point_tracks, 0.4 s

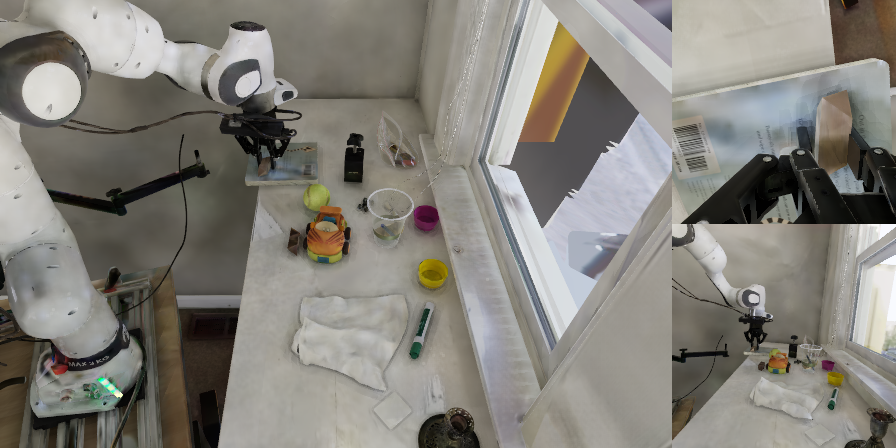R -174 -153 1151, 1 70 71, -99 -11 12, 30. Camera 742, 0 -70 -71
0: (261.2, 122.0, 1.066)
1: (276.7, 164.0, 1.149)
2: (257.3, 162.1, 1.154)

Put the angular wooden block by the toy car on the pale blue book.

0: (260.4, 128.5, 0.965)
1: (282.4, 173.1, 1.045)
2: (261.0, 173.3, 1.053)
